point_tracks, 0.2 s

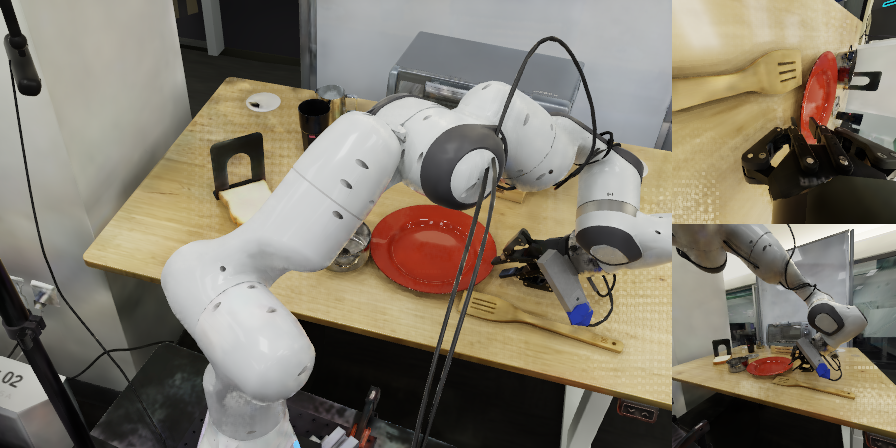R 323 84 1377, -65 19 74, -54 -79 -27, 28. Camera 1034, 0 -73 -68
0: (556.1, 257.4, 1.288)
1: (508.0, 276.6, 1.383)
2: (496.1, 257.3, 1.370)

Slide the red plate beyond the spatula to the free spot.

0: (545.5, 257.7, 1.294)
1: (498.5, 277.1, 1.389)
2: (486.4, 257.9, 1.376)
